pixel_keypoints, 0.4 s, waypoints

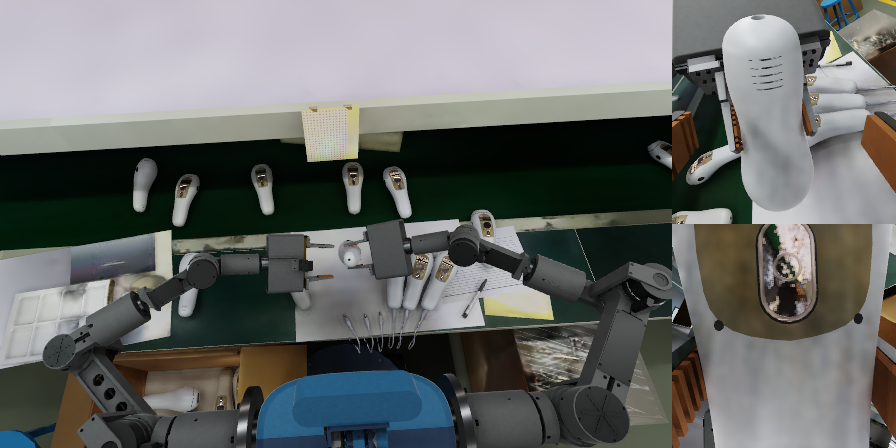R 39 83 981, -88 18 44, 18 98 -4, 52. L -19 93 929, 95 0 31, -2 100 7, 68. Camera 1124, -2 -46 -89

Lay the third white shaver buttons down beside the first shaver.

R556539504509537489510555488 L443555490494576482491523493
